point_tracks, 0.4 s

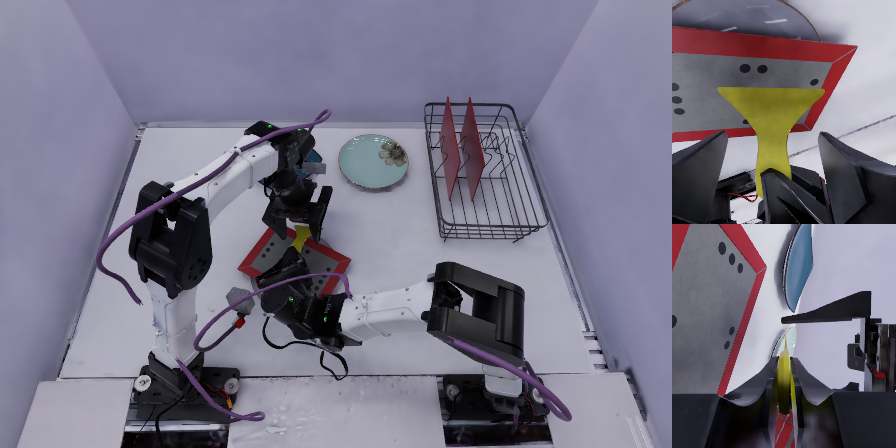R -97 65 826, -43 -52 74, -16 -77 -62, 7. L -77 22 855, 24 57 79, 93 9 -35, 74. Camera 855, 1 -52 -85
0: (311.4, 291.9, 0.737)
1: (291.1, 259.6, 0.835)
2: (288.1, 250.4, 0.818)
10: (281.7, 199.9, 0.761)
11: (320.7, 236.2, 0.839)
12: (281.6, 231.9, 0.872)

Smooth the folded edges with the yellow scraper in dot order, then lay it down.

0: (311.7, 292.6, 0.734)
1: (290.7, 258.9, 0.829)
2: (288.6, 252.0, 0.817)
10: (278.6, 184.0, 0.733)
11: (319.4, 222.8, 0.812)
12: (278.6, 218.7, 0.845)
